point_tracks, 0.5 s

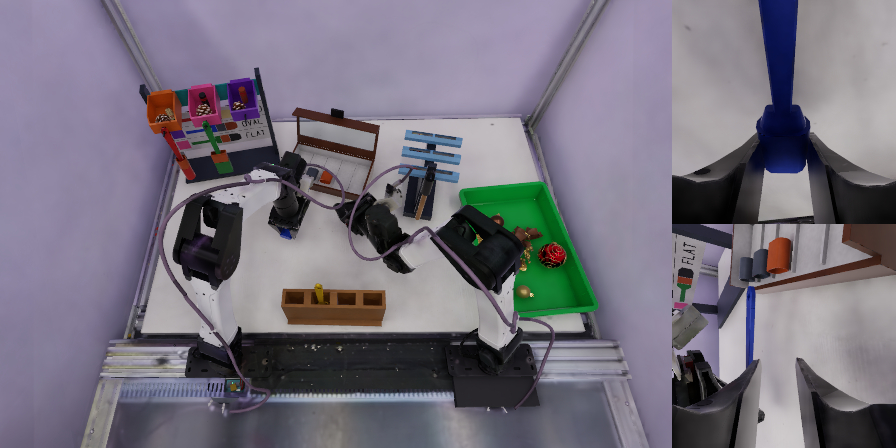R 18 -42 1046, -40 -61 69, 54 45 71, 27. L -129 20 1058, 6 36 93, 95 28 -17, 32. Camera 973, -3 -48 -88
0: (362.4, 236.1, 0.964)
1: (337.8, 204.0, 1.029)
2: (347.1, 212.4, 1.063)
10: (280.1, 214.5, 0.946)
11: (297.6, 233.9, 1.053)
12: (279.8, 228.4, 1.062)

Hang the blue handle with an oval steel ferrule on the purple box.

0: (360.9, 239.0, 0.977)
1: (339.1, 205.6, 1.043)
2: (348.2, 214.6, 1.077)
10: (279.4, 215.3, 0.950)
11: (290.4, 235.4, 1.057)
12: (283.6, 233.4, 1.060)
